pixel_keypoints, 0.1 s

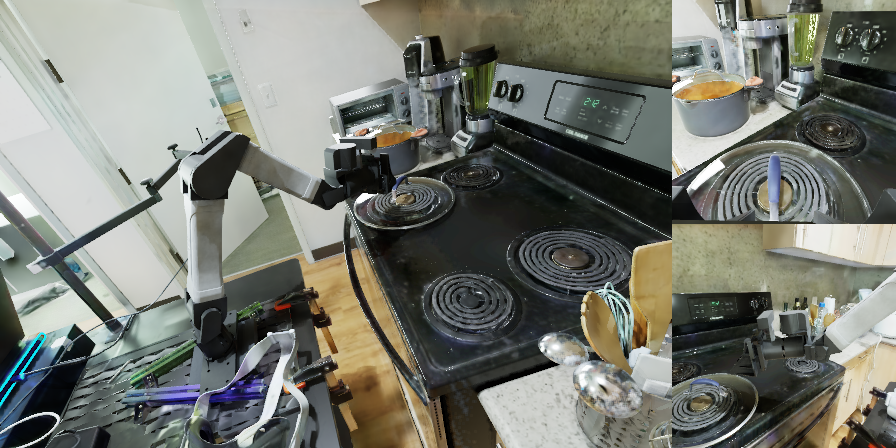R 135 -115 902, 62 -38 68, 77 16 -61, 51. Camera 544, -25 -81 -53

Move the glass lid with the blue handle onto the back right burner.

R525466513539444511558446519
